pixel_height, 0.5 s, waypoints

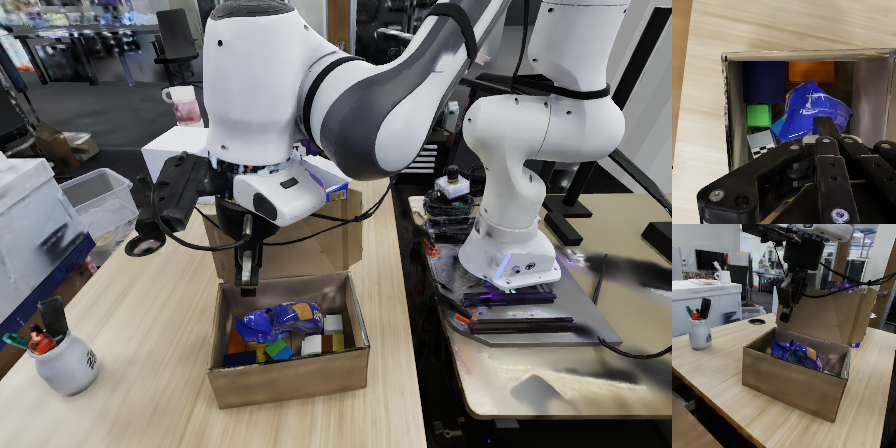R -125 363 328, -17 99 -2, -14 -1 99, 0. Camera 537, 0 60 80, 100 0 0

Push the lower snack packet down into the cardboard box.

R261282170501562505501
